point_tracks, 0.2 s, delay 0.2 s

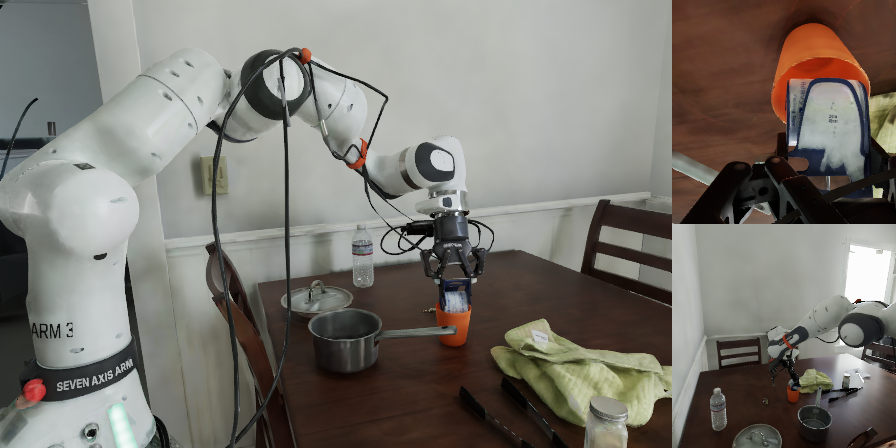R 258 148 942, 2 98 -19, 100 -2 0, 56. Camera 483, -4 -98 -22
0: (451.2, 237.8, 0.965)
1: (437.9, 293.1, 0.942)
2: (472.9, 292.2, 0.942)

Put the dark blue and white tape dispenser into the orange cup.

0: (450.8, 243.4, 0.967)
1: (446.7, 298.5, 0.948)
2: (463.2, 298.0, 0.947)
